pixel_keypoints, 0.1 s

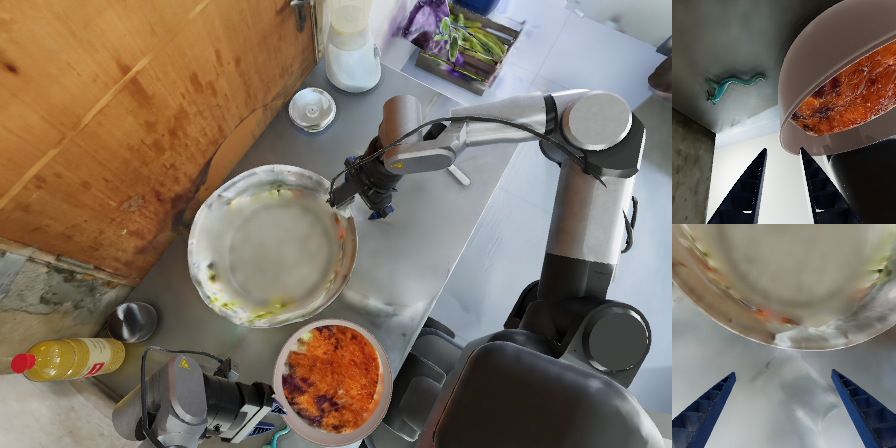R 57 -58 846, -21 34 92, -56 -81 17, 94. L -121 399 713, 48 51 71, 69 -72 5, 33. Camera 965, 0 -31 -95

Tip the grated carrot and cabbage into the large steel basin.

R565433470545494470519441447 L401780500449779500433805500
